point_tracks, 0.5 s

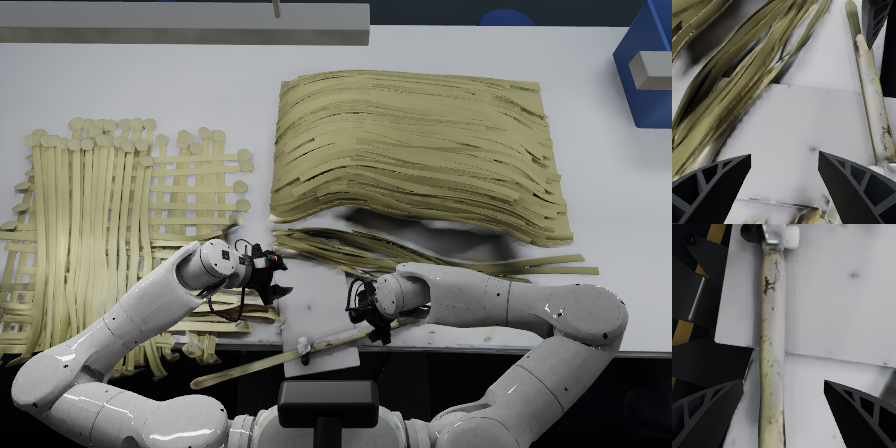R 79 242 1071, -27 44 85, -28 -89 37, 59. L -124 135 1058, 52 20 83, 28 88 -39, 60. Camera 1200, -1 -40 -92
0: (385.2, 307.4, 0.968)
1: (372.5, 336.1, 1.056)
2: (362.9, 305.5, 1.085)
10: (252.9, 273.5, 0.959)
11: (289.8, 293.7, 1.043)
12: (282.3, 263.9, 1.074)

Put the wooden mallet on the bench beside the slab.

0: (338.2, 329.6, 1.002)
1: (325.8, 357.5, 1.084)
2: (317.4, 327.0, 1.114)
10: (252.9, 273.5, 0.959)
11: (289.9, 293.9, 1.042)
12: (282.3, 263.8, 1.074)
